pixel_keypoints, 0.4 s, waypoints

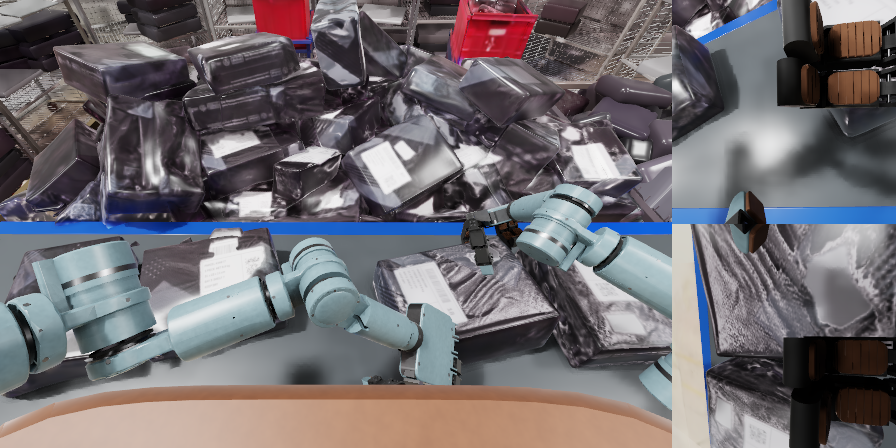R 347 79 722, 14 99 4, -42 9 -90, 144, tips -79 -43 124, -125 -203 92, -100 -216 87, -14 -82 62, 5 -92 53. L 105 258 565, -65 31 69, 74 9 66, 147, tips -81 48 121, -118 210 87, -93 223 81, -12 83 62, 8 92 53. Base. Head 0 49. Camera 723, 0 -66 -75

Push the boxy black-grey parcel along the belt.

R654478490657549493657569484t501500500i498497496m499498498r500500499l500500499 L608697526578687523516713524t501499500m499502498r500499499l500500499 B500500500 E500499
